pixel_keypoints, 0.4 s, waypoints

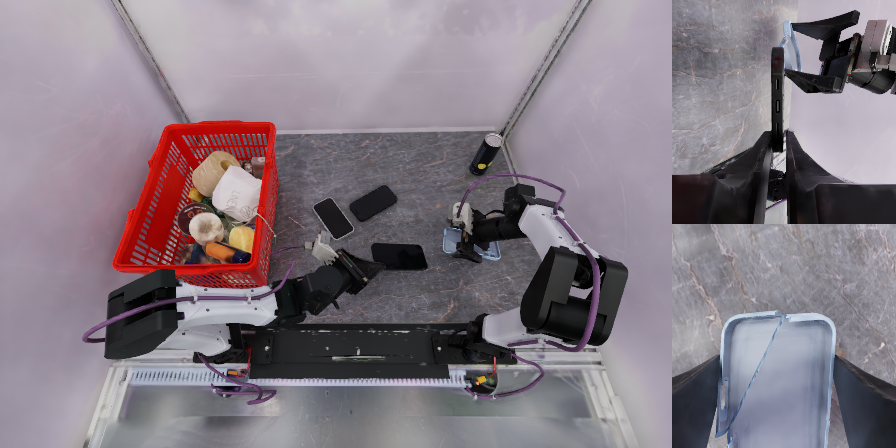R 333 46 850, -61 16 78, 23 -91 36, 78. L 98 101 735, 68 -46 57, 32 -52 -79, 8. Camera 851, -3 -49 -87

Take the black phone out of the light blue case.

R666512538625551531625510536 L508605505541555510537561502
